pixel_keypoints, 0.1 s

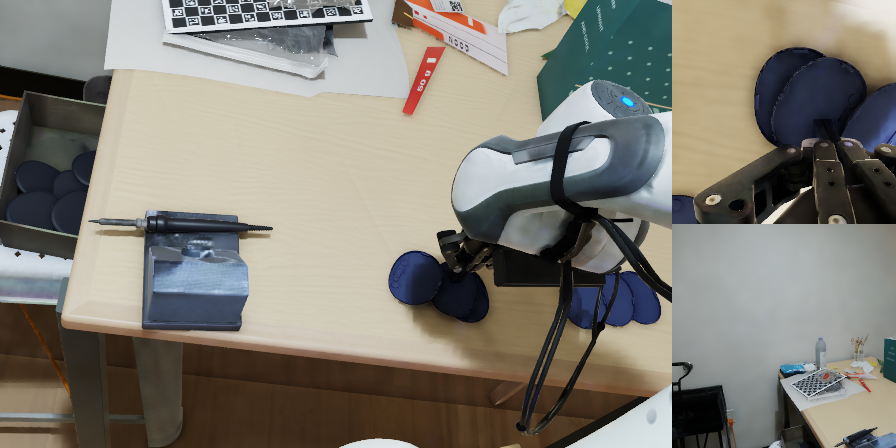R 155 62 1037, -34 51 79, -92 -3 -38, 0. Camera 867, 26 -51 -82

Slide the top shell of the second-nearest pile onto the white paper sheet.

R666501503626572503612572503
